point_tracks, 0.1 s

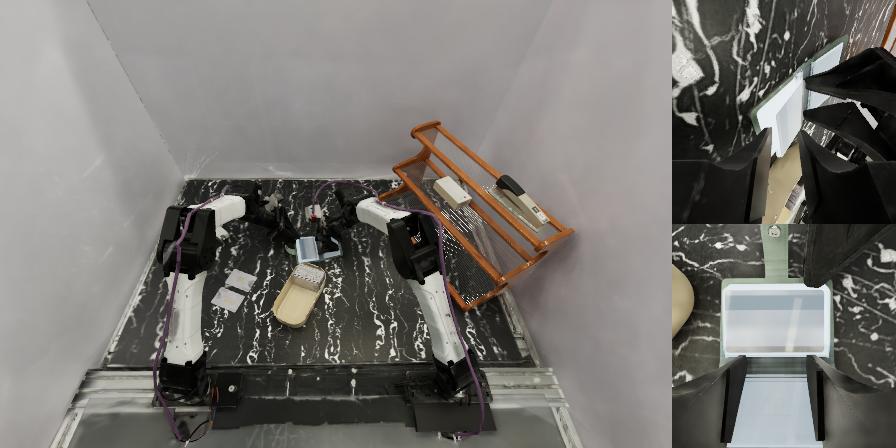R -60 68 949, -81 48 35, -19 -77 61, 52. L -141 43 952, 75 29 59, 64 -55 -54, 22. Camera 812, 1 -62 -79
0: (347.2, 227.3, 0.907)
1: (319.8, 253.1, 0.928)
2: (316.4, 235.6, 0.971)
10: (262.2, 226.5, 0.881)
11: (297.9, 233.4, 0.940)
12: (290.9, 240.0, 0.963)

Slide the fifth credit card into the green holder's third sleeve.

0: (347.2, 227.3, 0.907)
1: (319.7, 253.0, 0.928)
2: (316.5, 235.7, 0.971)
10: (262.3, 227.1, 0.883)
11: (297.7, 234.2, 0.944)
12: (290.7, 240.7, 0.966)
